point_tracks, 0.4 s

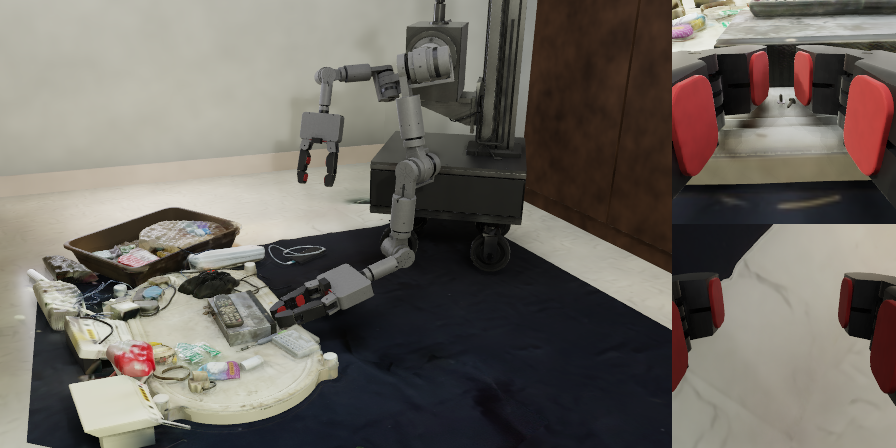R -86 -177 2785, -13 99 7, -91 -14 39, 106. L -174 274 1947, -88 37 -30, -40 -24 88, 32. Base. Camera 953, 0 -94 -34
0: (319.0, 153.3, 2.777)
1: (329.1, 183.6, 2.761)
2: (302.2, 180.1, 2.810)
10: (313.0, 300.6, 1.983)
11: (273.9, 314.1, 1.970)
12: (279.6, 320.5, 1.924)
base: (0.000, 0.000, 0.000)

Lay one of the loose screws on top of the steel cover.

0: (319.0, 153.5, 2.778)
1: (329.1, 183.8, 2.762)
2: (302.1, 180.3, 2.810)
10: (313.4, 301.3, 1.984)
11: (273.7, 314.1, 1.974)
12: (280.4, 321.5, 1.921)
